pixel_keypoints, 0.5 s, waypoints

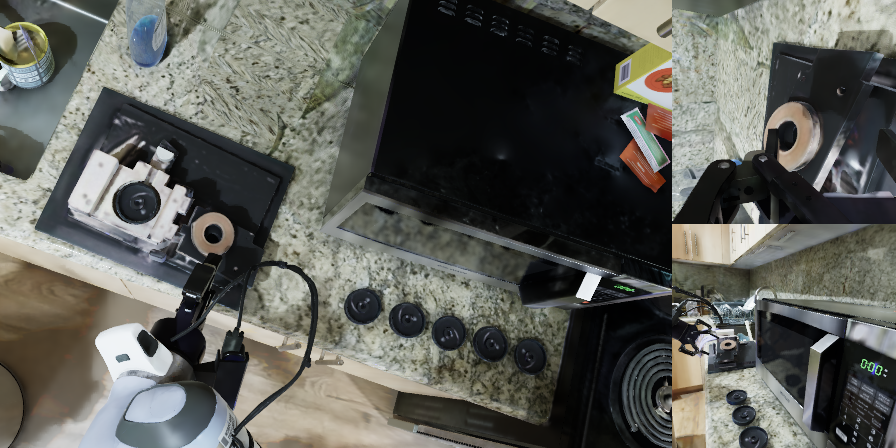R -183 75 901, 20 -63 75, -26 71 66, 72. Camera 1006, 24 -21 -95

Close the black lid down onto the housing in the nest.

R347659523383540522374595518
